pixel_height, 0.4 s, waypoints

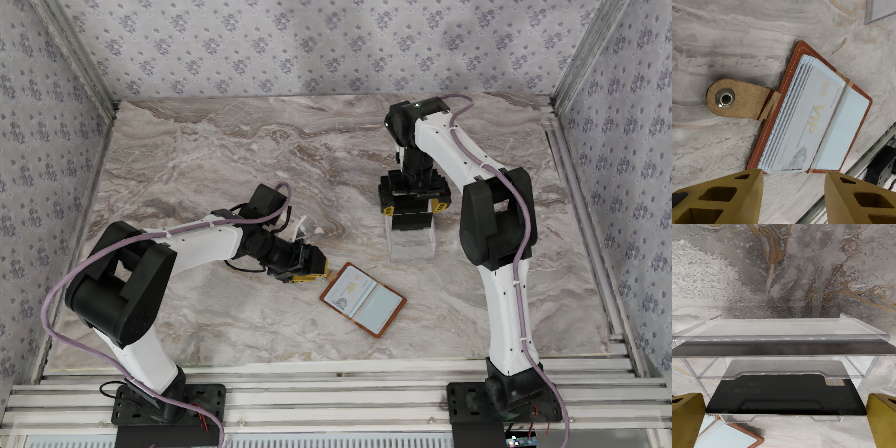R 153 888 541, 3 99 -16, 100 -2 7, 84. L -45 911 406, 69 71 -9, 71 -70 -7, 29. Camera 970, -1 87 50, 100 1 0

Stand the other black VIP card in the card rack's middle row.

R411208086504501501497 L317274058500500500499
